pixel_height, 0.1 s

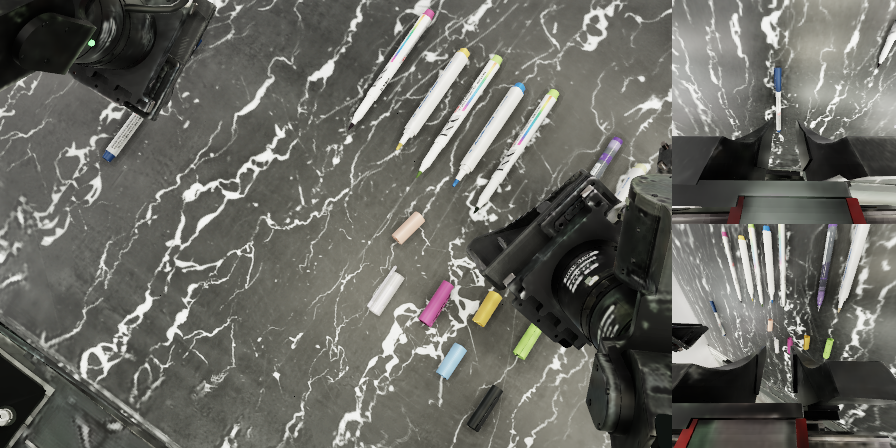R 123 674 107, -19 81 56, 70 51 -50, 38. L -166 685 261, 18 93 32, 85 2 -52, 32. Camera 760, -2 98 19, 100 2 0

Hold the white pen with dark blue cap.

R508222098509501510499 L139074063501504498501
